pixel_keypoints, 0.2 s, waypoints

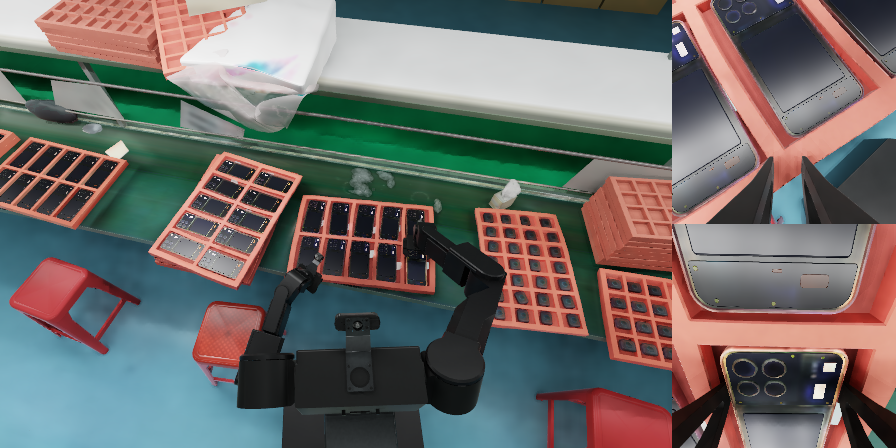R 319 126 1444, 1 61 79, 99 9 -8, 80. L -71 196 1389, 38 3 93, 78 53 -33, 20. Camera 1312, -2 -54 -84

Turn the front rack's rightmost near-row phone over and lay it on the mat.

R586522500566547500594550500 L468586506487587503477576507
